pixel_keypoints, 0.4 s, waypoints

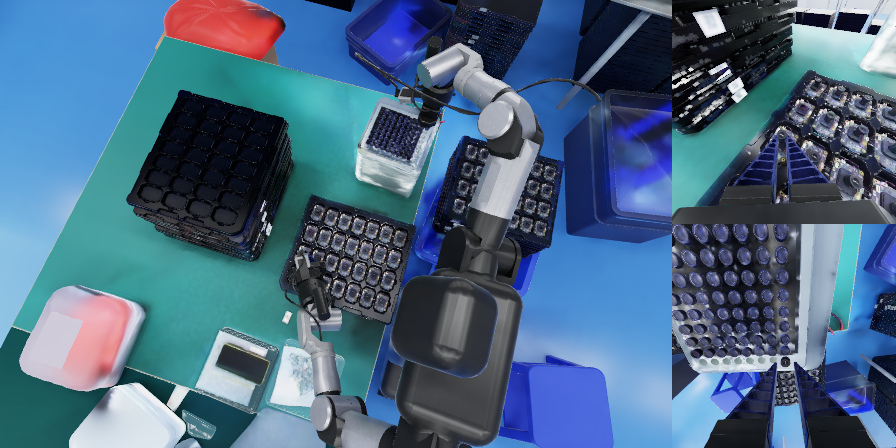R 292 -315 1276, 0 28 96, 39 -88 26, 26. L -111 101 1371, -22 -66 71, 97 -25 6, 13. Camera 1381, -1 -28 -96

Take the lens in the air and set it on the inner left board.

R600322504589364503594344505 L474584505471543505465546505
